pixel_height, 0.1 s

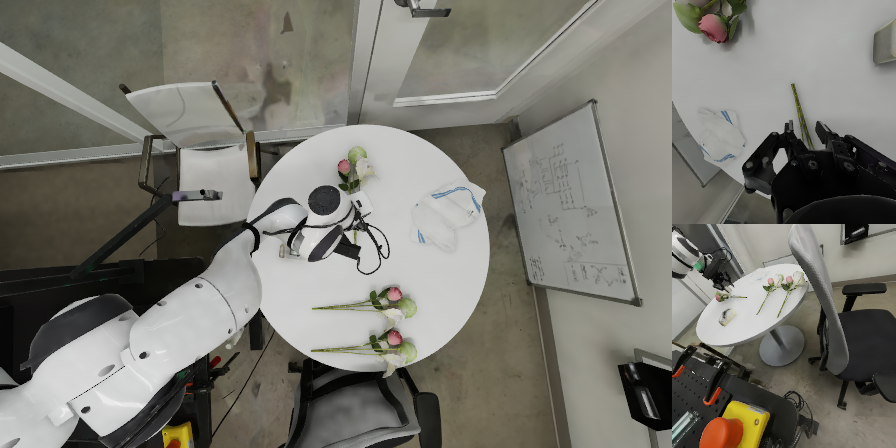R 53 871 54, 23 97 -10, -92 25 31, 45. Camera 961, 0 100 7, 100 0 0

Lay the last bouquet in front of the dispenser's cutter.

R352215084502482497501
